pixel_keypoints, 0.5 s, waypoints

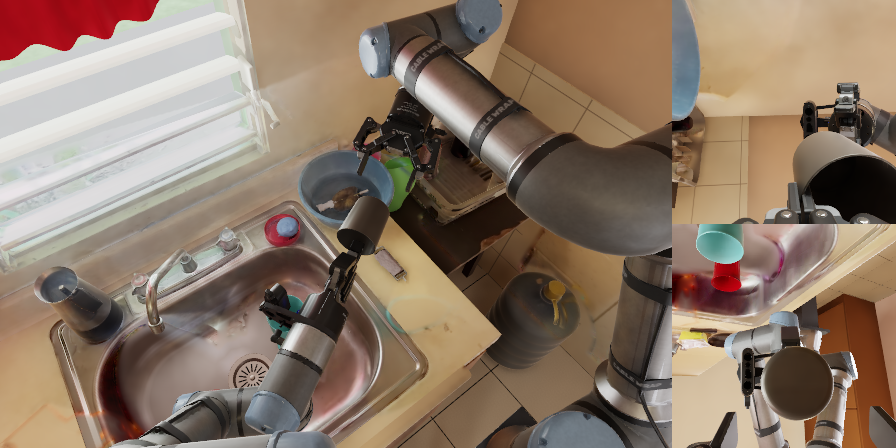R 82 -72 767, -38 91 -13, 91 35 -25, 88. L 36 43 763, 42 -77 48, -2 -54 -84, 5. Camera 1050, 0 -57 -82

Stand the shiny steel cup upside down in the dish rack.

R554406488503483487557513488 L491624500521533503520541497
